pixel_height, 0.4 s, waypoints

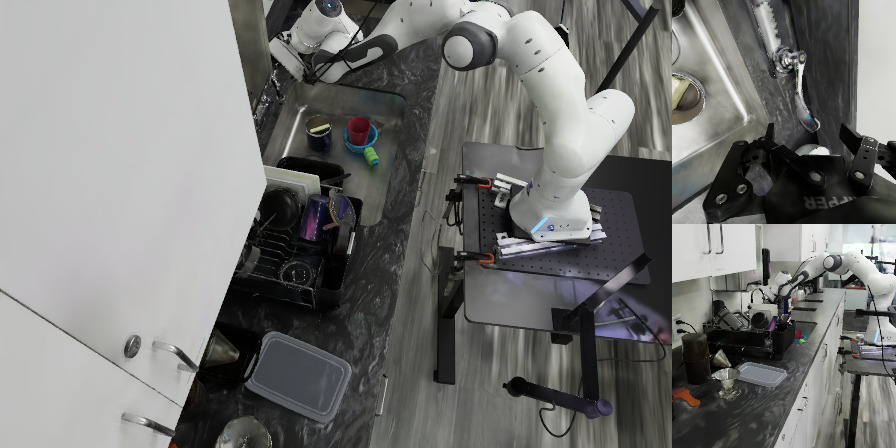R -171 1082 1208, -45 84 30, -71 -54 46, 88. Camera 1187, 0 86 50, 100 0 0

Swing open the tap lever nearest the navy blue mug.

R281069095499501499499
